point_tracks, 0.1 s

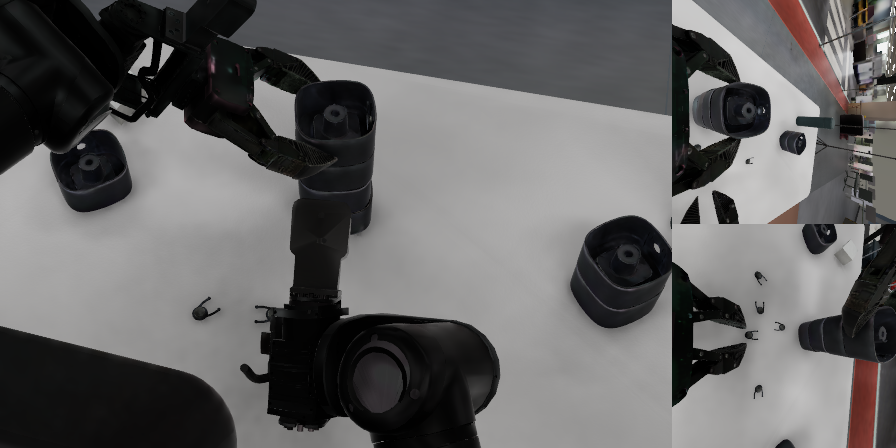R -12 115 1023, 4 4 100, 100 7 -4, 26. L 0 -95 1054, 82 27 51, 8 82 -56, 80. Camera 951, 0 -56 -83
0: (316.7, 347.5, 0.903)
1: (301.0, 335.9, 1.024)
2: (346.7, 339.3, 1.022)
10: (236.1, 94.6, 0.992)
11: (340.0, 171.1, 1.025)
12: (332.1, 96.8, 1.082)

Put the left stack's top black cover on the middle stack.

0: (316.5, 346.4, 0.906)
1: (300.7, 335.0, 1.026)
2: (346.7, 338.4, 1.024)
10: (236.1, 95.4, 0.993)
11: (340.7, 177.2, 1.022)
12: (331.6, 91.8, 1.086)
